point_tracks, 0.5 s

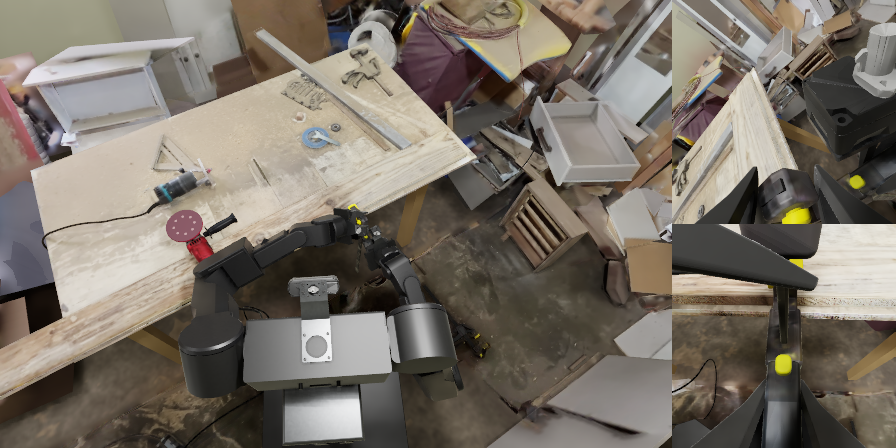R 104 62 1269, -41 -36 84, 86 -45 22, 21. L 86 -13 1203, 78 -22 59, 9 97 23, 40. Camera 1214, -2 -49 -87
0: (388.0, 259.9, 1.168)
1: (363.1, 246.5, 1.265)
2: (374.0, 240.5, 1.274)
10: (333.5, 228.7, 1.131)
11: (365.2, 229.4, 1.209)
12: (363.6, 210.2, 1.196)

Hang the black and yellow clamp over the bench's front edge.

0: (388.4, 264.8, 1.184)
1: (367.0, 252.3, 1.286)
2: (372.2, 249.4, 1.291)
10: (332.6, 222.1, 1.114)
11: (364.6, 214.3, 1.185)
12: (363.8, 207.9, 1.180)
